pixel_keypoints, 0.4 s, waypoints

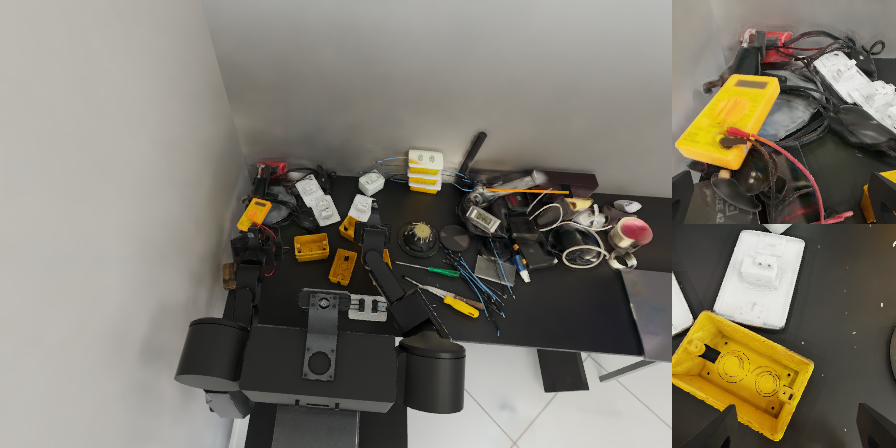R 115 21 1308, 5 -13 99, 99 10 -4, 65. L -229 40 1249, 6 -60 80, 100 5 -3, 99. Camera 1221, 1 -53 -85

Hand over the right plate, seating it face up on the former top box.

R523472535512468536539477528
